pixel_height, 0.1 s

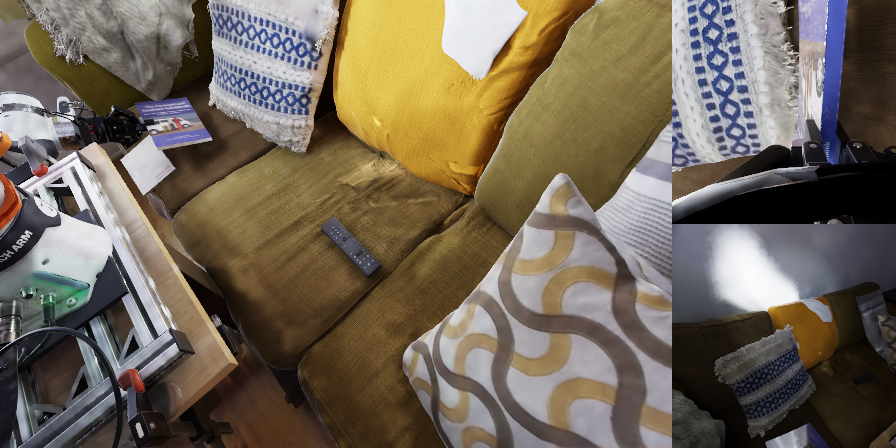R -640 638 722, 78 41 46, -35 91 -22, 12. Camera 893, -12 87 48, 99 13 0

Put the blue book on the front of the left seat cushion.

R161128226499497502488
